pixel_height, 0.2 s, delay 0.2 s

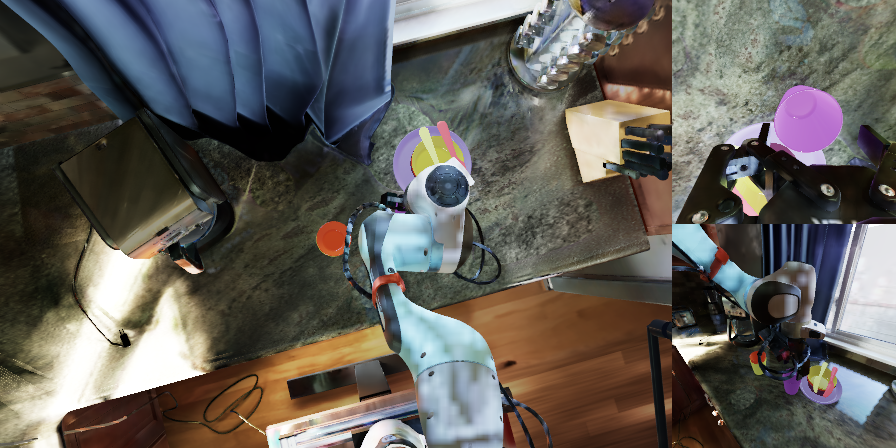R 172 1191 120, -1 100 1, -99 -1 13, 88. Camera 1300, 0 100 7, 100 0 0

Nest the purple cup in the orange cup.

R411209070499499499499
